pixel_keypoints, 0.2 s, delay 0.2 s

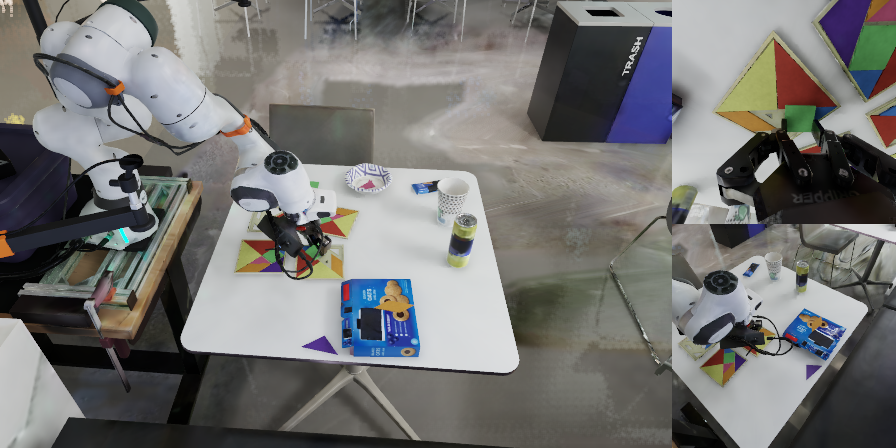R -49 62 1303, 20 56 80, -67 -52 53, 41. Camera 920, 0 -76 -65

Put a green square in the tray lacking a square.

R475494499494539500481525497
